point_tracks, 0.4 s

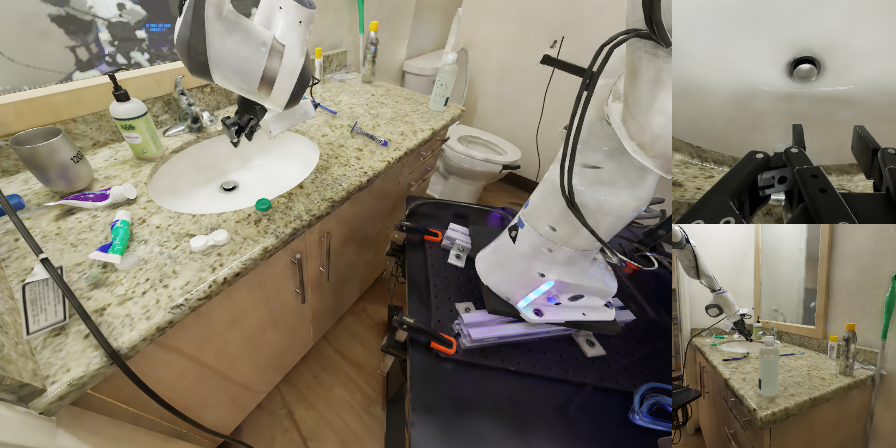R -229 -207 658, -50 37 78, -57 54 -62, 40. Camera 369, 4 -70 -71
0: (255.1, 103.5, 0.564)
1: (251.6, 134.9, 0.676)
2: (232.2, 143.4, 0.639)

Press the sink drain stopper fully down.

0: (253.3, 106.8, 0.571)
1: (250.3, 137.6, 0.683)
2: (230.9, 146.0, 0.646)
